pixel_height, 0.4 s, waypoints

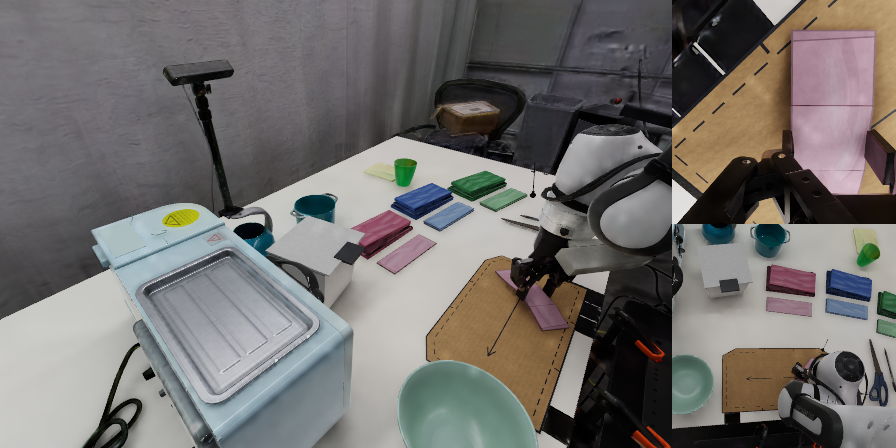R 409 498 493, 0 100 1, -99 0 -13, 55. Camera 523, 0 55 84, 100 0 0

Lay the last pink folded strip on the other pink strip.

R501252099499532500460
